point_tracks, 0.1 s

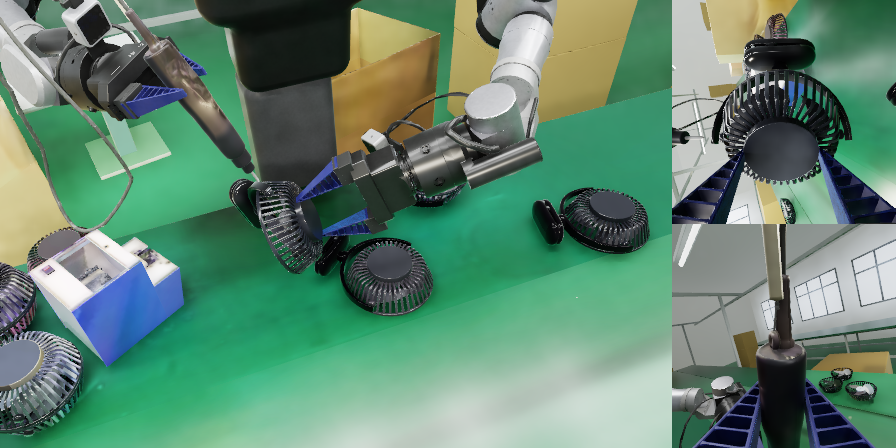R -169 -164 614, 76 11 -63, -48 76 -43, 37. L -32 -14 782, -90 36 24, 43 64 64, 74. Camera 700, -6 -73 -68
0: (133.4, 85.9, 0.690)
1: (203.0, 65.0, 0.626)
2: (173.4, 97.2, 0.601)
10: (390.6, 183.7, 0.752)
11: (328.3, 234.9, 0.812)
12: (299.1, 192.8, 0.752)

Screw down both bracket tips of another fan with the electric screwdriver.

0: (133.4, 86.1, 0.690)
1: (193.7, 75.3, 0.618)
2: (183.3, 86.7, 0.609)
10: (391.4, 183.8, 0.754)
11: (323.6, 226.8, 0.800)
12: (307.1, 203.4, 0.767)
